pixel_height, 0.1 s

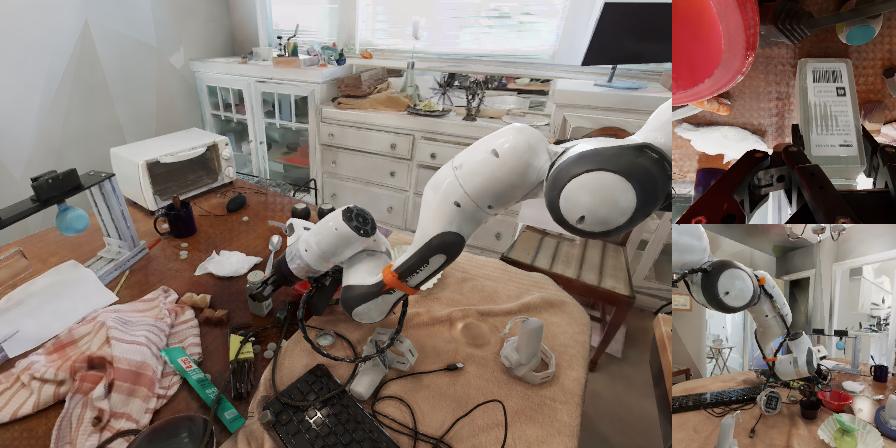R -182 562 642, -65 71 27, -39 0 -92, 42. Camera 625, 0 51 86, 100 1 0

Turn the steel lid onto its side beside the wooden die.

R260291061500502499522
